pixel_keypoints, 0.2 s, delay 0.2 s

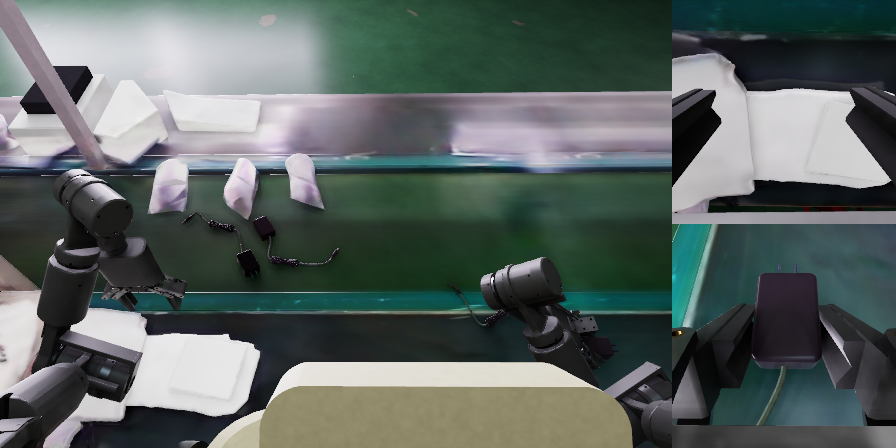R 509 246 859, 75 41 52, -1 79 -61, 38. L -367 167 879, 1 64 77, 100 -2 0, 78. Camera 895, -2 -62 -79

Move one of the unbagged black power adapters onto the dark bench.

R720676529746692514750706541 L300574500345621500298623500
